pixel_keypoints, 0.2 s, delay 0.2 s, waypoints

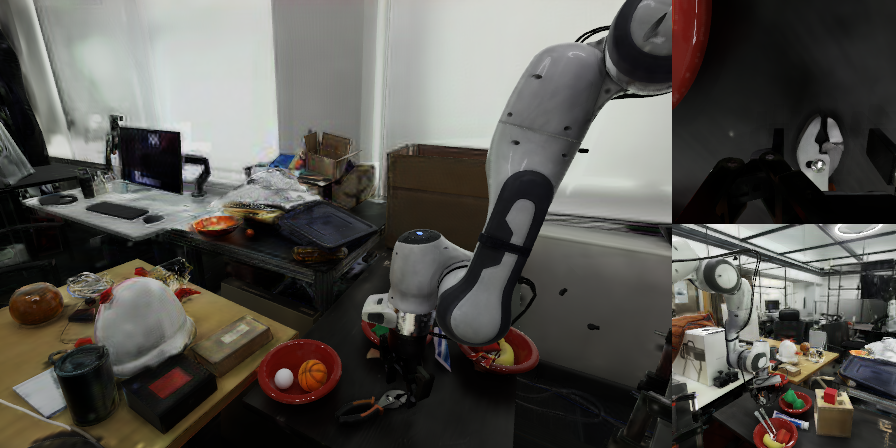R 133 343 689, -2 94 35, 45 32 -84, 64. Camera 586, 0 -94 -35

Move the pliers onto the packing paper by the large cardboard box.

R538695463524746464546792468
